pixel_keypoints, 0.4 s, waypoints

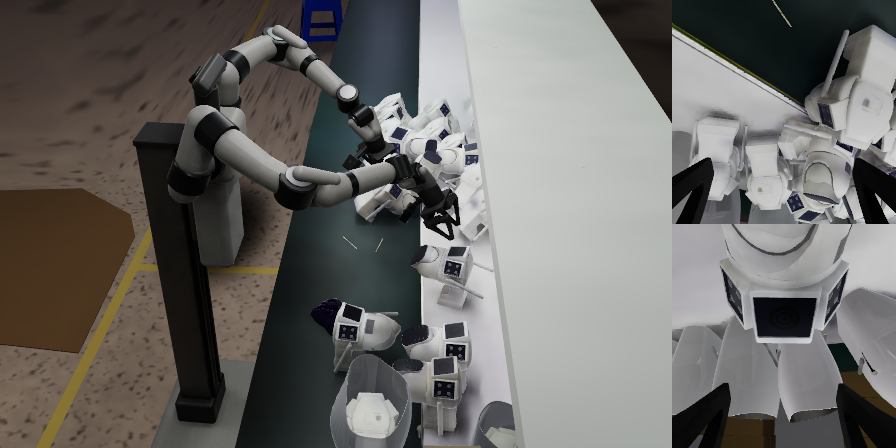R 303 13 1791, 55 79 28, 36 -53 77, 67. L 139 -160 2025, 28 66 69, -56 -48 68, 89. Camera 1278, 0 -83 -56

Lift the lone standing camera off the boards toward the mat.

R601482515619552512627523515 L537373500535406501559432498
